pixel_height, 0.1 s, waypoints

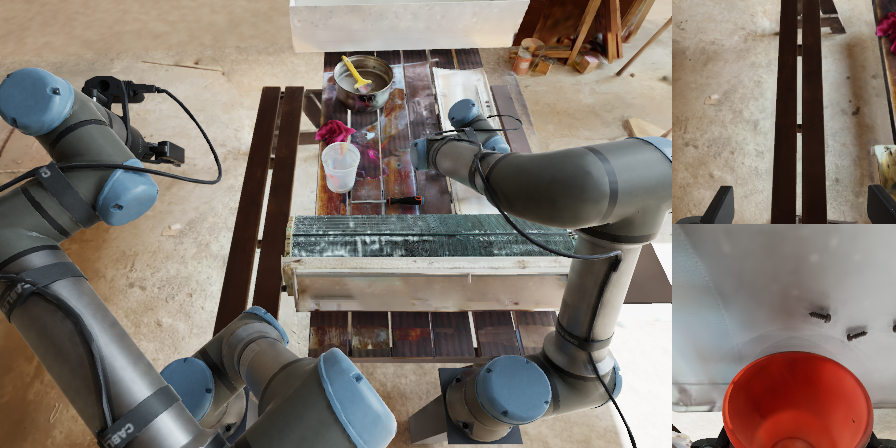R 502 937 741, 60 80 -3, 4 0 100, 68. L -345 581 496, 0 88 48, 100 0 0, 87. Camera 997, 0 85 52, 100 0 0

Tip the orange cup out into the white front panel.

R505181062499499495460
